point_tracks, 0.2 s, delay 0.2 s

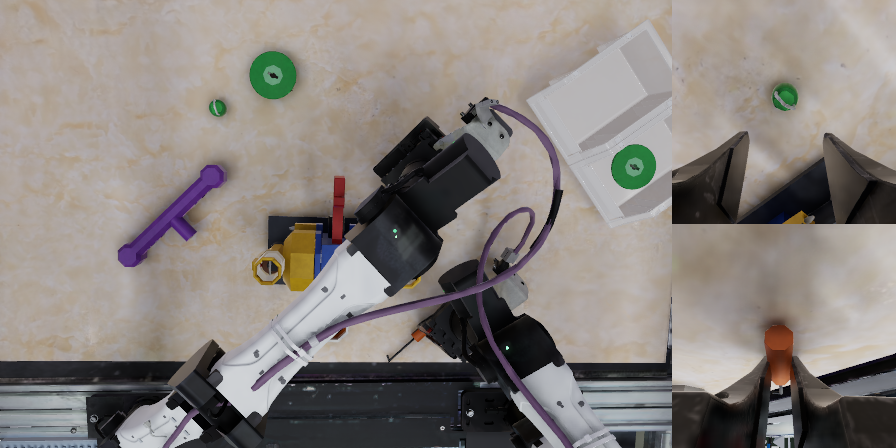R 152 166 797, -15 1 99, 68 73 9, 16. L 115 -74 700, 30 -45 84, 73 68 10, 57. Camera 783, 3 11 -99
0: (458.8, 343.5, 0.679)
1: (422.4, 318.7, 0.796)
2: (436.9, 334.2, 0.799)
10: (400.1, 207.7, 0.599)
11: (435.7, 190.8, 0.704)
12: (396.9, 153.6, 0.696)

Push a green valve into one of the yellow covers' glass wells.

0: (458.9, 343.5, 0.679)
1: (425.6, 322.1, 0.796)
2: (433.7, 330.8, 0.798)
10: (403.5, 203.3, 0.636)
11: (435.4, 183.2, 0.740)
12: (394.5, 151.8, 0.733)
